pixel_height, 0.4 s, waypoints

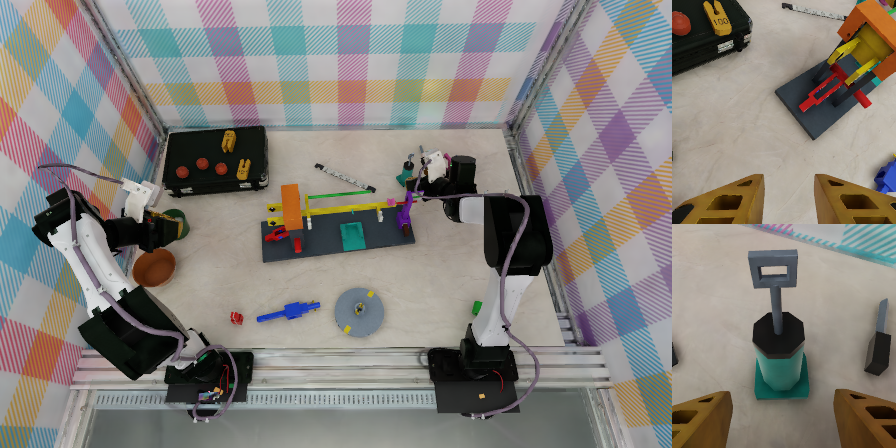R 224 894 669, -43 50 75, 87 0 50, 52. L -357 721 418, 54 64 54, 82 -27 -51, 24. Camera 960, -1 87 50, 100 1 0

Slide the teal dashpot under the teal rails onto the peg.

R413174054500499500501 L174224239500500500501
